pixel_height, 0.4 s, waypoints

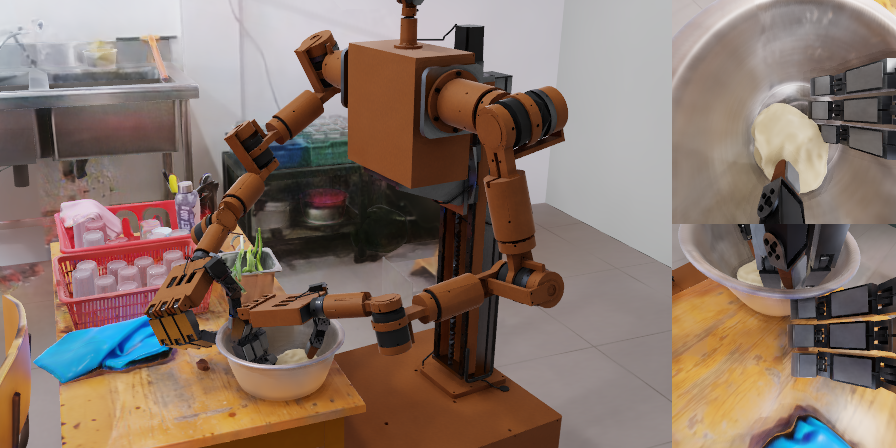R -240 822 1540, 64 75 18, 71 -67 22, 13, tips -140 -57 125, -113 -77 119, -89 -101 115, -69 -127 103. L -87 864 1515, 34 93 -12, -89 28 -37, 53, tips -136 58 130, -155 126 126, -120 144 128, -95 168 116. Base. Camera 913, 0 34 94, 100 0 0

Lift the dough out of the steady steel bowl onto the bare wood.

R226335092500500501499t499500500i500500500m500500500r500500500 L298356057517503503499t500500500m500500500r500500500 B500500500
